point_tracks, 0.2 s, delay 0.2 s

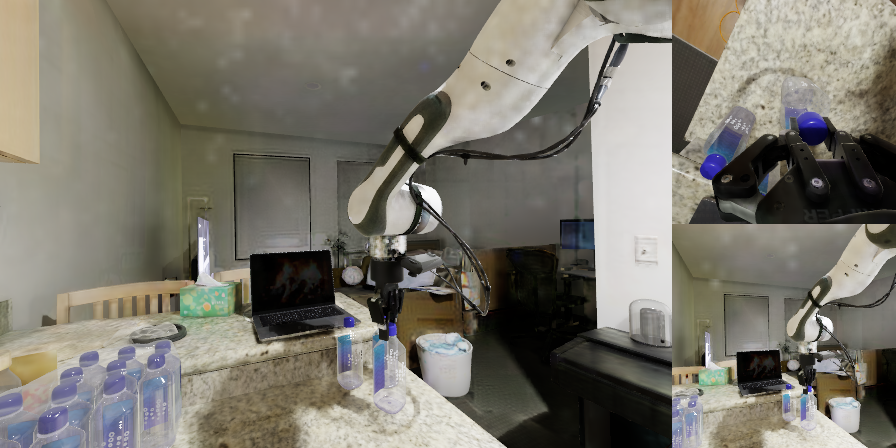R 115 241 609, 1 100 -1, -60 0 -80, 31. Camera 434, -2 -100 1
0: (386.9, 278.2, 0.610)
1: (392.6, 328.6, 0.629)
2: (382.3, 335.8, 0.589)

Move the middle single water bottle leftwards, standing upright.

0: (386.3, 277.4, 0.614)
1: (389.8, 329.6, 0.620)
2: (385.7, 332.5, 0.605)
